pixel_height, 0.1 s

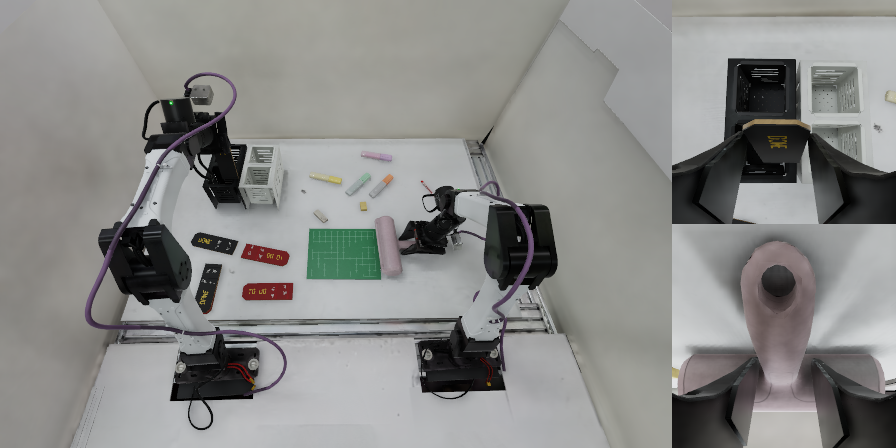R 216 828 430, -35 94 -3, 6 -1 -100, 42. L -322 601 630, 3 54 84, 100 -3 -2, 49. Camera 852, 0 85 52, 100 0 0

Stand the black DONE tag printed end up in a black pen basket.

R406246023 L212133269509497504489
